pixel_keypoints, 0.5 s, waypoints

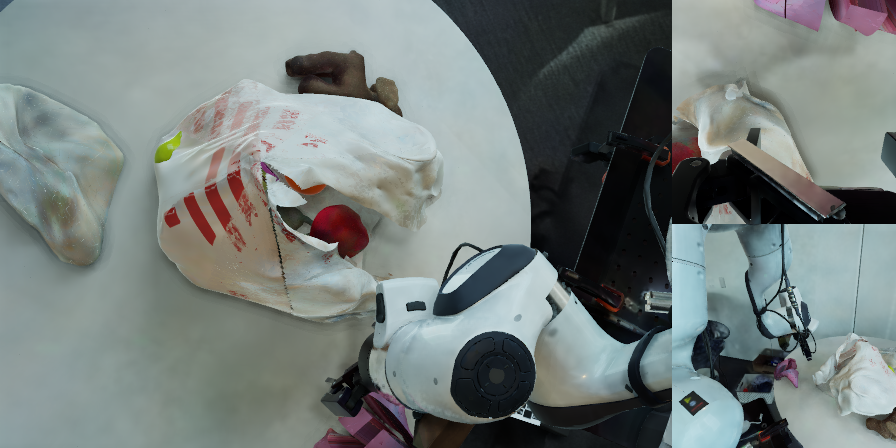R 25 169 851, -29 14 95, -64 71 -30, 88. Camera 1045, 0 -18 -98

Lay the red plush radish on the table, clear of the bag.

R538560497528533500485642490
